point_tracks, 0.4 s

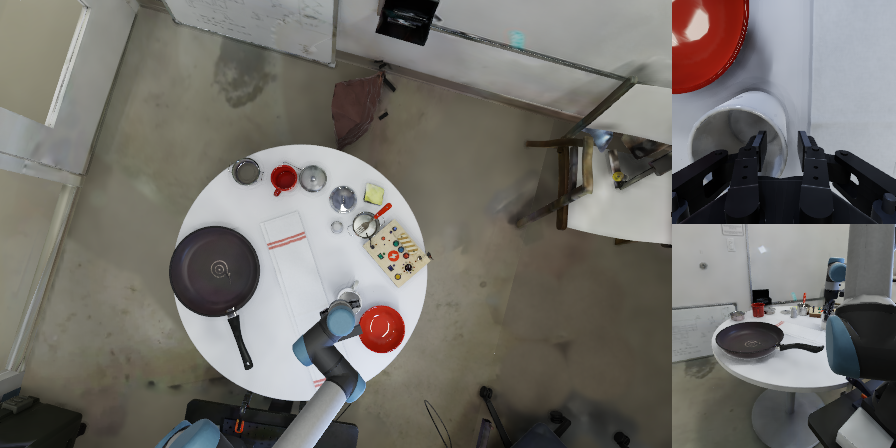R 12 276 1409, -1 5 100, -95 32 -2, 30. Camera 1508, 0 -5 -100
0: (340.3, 311.7, 1.289)
1: (346.7, 303.7, 1.410)
2: (332.6, 308.5, 1.409)

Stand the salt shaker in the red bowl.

0: (340.0, 310.7, 1.245)
1: (347.1, 302.5, 1.365)
2: (332.1, 307.0, 1.364)
